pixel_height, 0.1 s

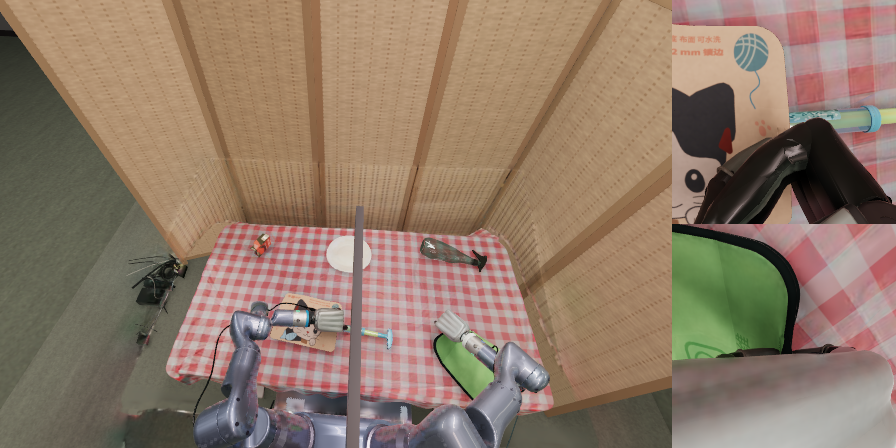R 436 1171 415, 13 98 11, -68 1 73, 3, tips -2 98 102, -20 108 137, -26 79 95, -37 81 73, -56 79 71. L 18 1171 438, 21 97 11, 96 -18 -23, 9, tips 11 96 108, 30 110 134, 29 79 81, 42 79 68, 57 78 57. Camera 1232, 1 79 62, 100 -1 0

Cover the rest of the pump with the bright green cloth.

R447330061500500500497t500500500 L338324056501500500491t500500500i500500500
